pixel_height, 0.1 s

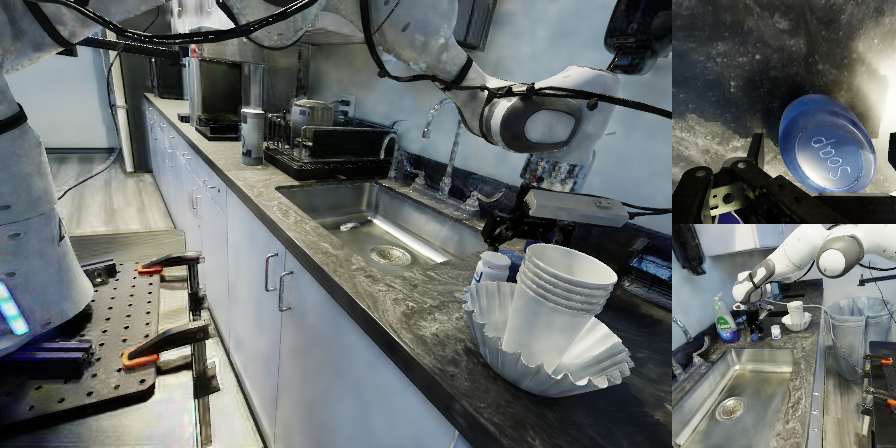R 379 286 551, 1 100 7, -100 0 9, 87. Camera 300, 4 40 92, 99 -11 0

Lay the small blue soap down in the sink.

R513265014500500500501
